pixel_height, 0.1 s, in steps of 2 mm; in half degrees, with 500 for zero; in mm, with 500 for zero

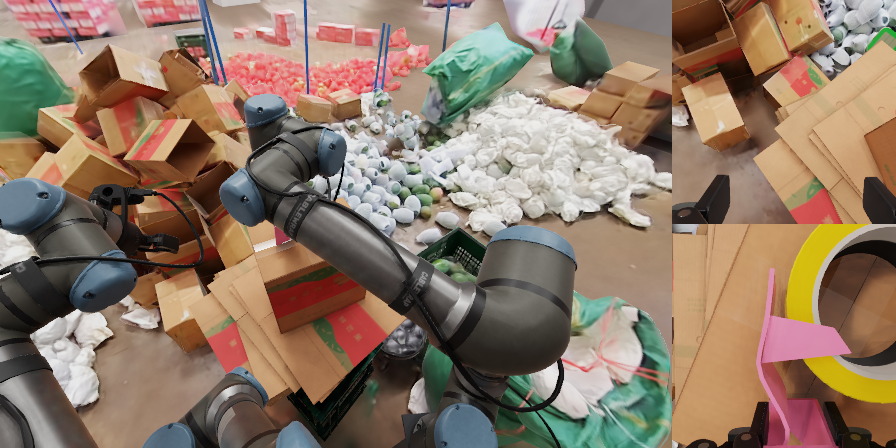R -129 540 488, 0 100 0, 77 0 -64, 40. L -415 533 408, -3 89 46, 100 0 7, 87. Camera 1645, 1 73 68, 100 -1 0

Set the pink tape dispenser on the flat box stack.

R283223560500500500461 L156250556500500500501
